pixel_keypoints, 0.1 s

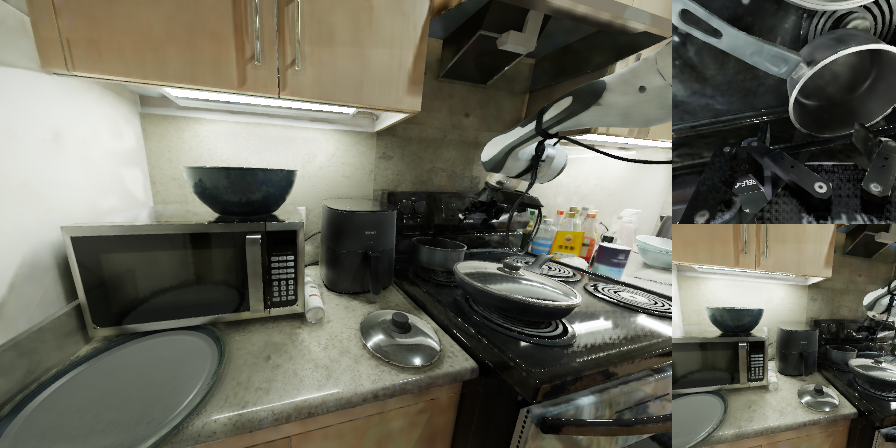R 494 6 779, -19 79 58, -98 -13 -15, 88. Camera 335, 3 -98 -21

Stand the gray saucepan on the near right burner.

R656461511649505507623500508
